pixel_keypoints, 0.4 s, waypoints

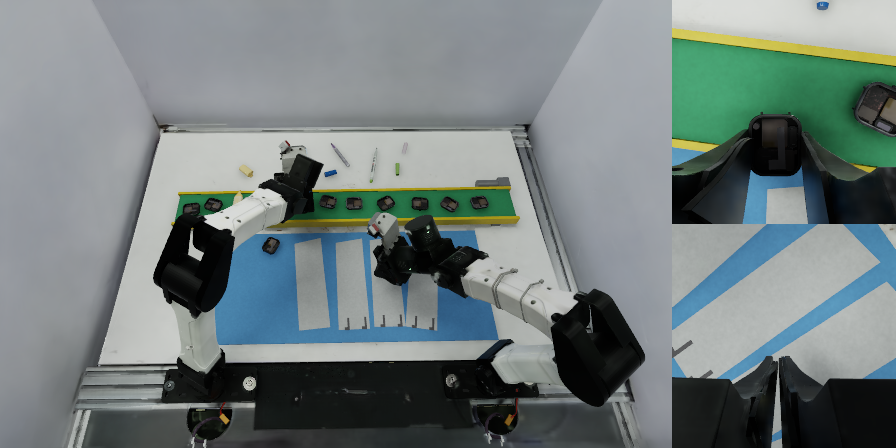R 100 107 950, -66 5 75, 55 -64 53, 0. L -106 -55 1057, -12 -20 97, 99 -10 11, 36. Camera 962, -1 -52 -86

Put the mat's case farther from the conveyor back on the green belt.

R584572500540573500545564500 L464472529473460525454462528
